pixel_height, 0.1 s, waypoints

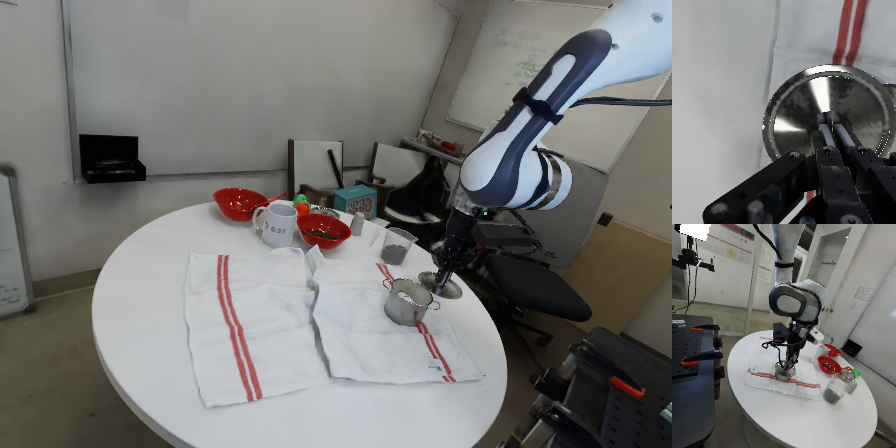R 331 356 627, 1 100 0, -94 1 -35, 2. Camera 473, 10 41 91, 97 -25 0

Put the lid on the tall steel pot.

R433279112500500501498
